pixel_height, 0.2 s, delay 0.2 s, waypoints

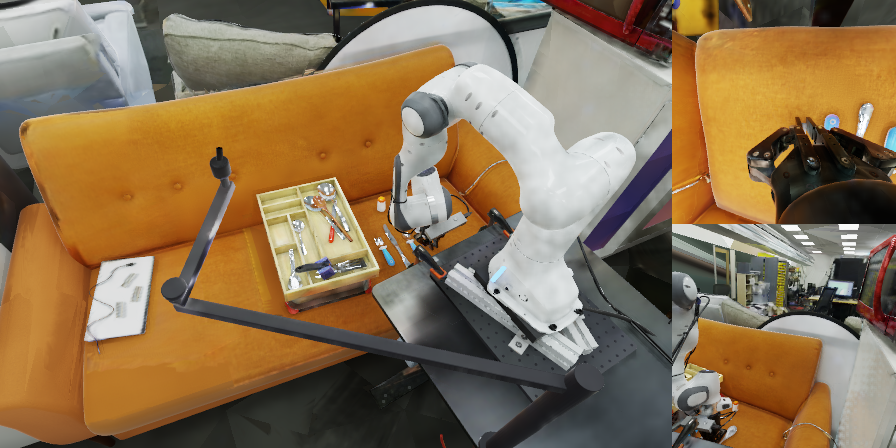R 347 1224 884, 25 96 -10, -89 18 -42, 14. Camera 1265, 0 78 63, 100 0 0

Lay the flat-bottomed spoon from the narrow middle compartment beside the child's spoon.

R433245042499499500516
